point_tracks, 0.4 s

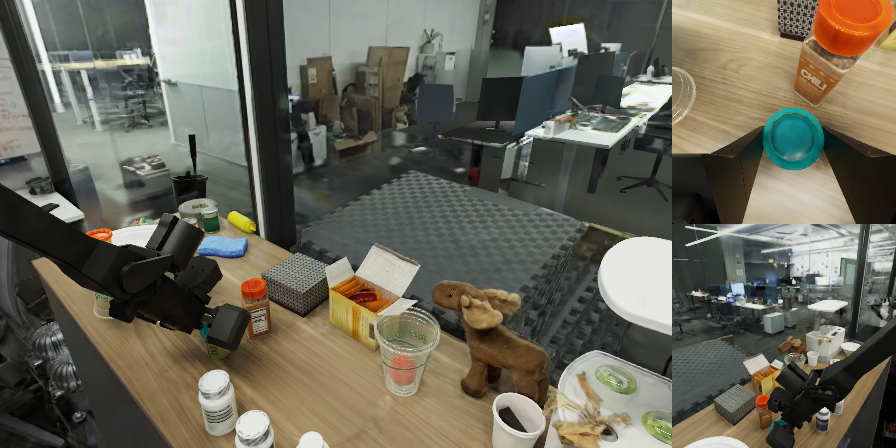R -205 176 681, 25 49 83, 91 17 -37, 47. Camera 510, -1 -90 -44
0: (172.4, 305.1, 0.581)
1: (198.5, 323.1, 0.694)
2: (230.5, 333.9, 0.669)

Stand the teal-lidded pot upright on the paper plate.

0: (159.9, 269.1, 0.567)
1: (188.3, 293.7, 0.679)
2: (218.8, 302.1, 0.658)
